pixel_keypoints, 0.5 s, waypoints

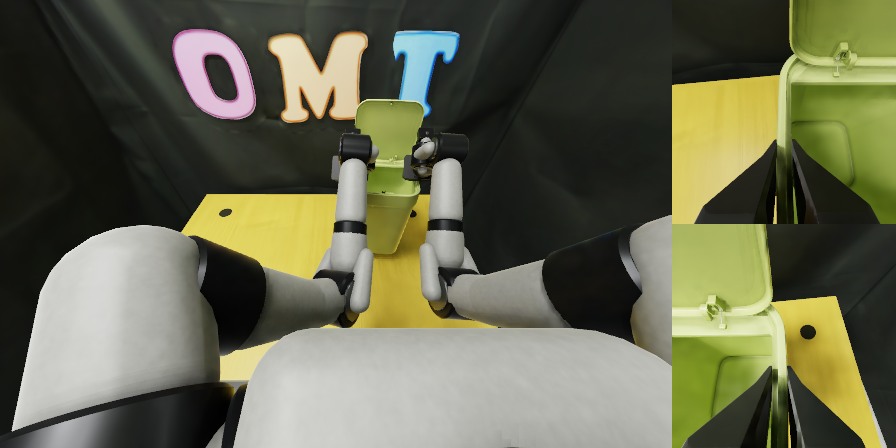R 249 -161 682, 7 -3 100, 99 8 -6, 13. L 46 -156 675, 7 -3 100, 100 7 -6, 13. Base. Camera 692, 1 -70 -72

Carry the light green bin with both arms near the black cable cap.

R622436428605446439612448435 L540424484544439481538437485 B500500501
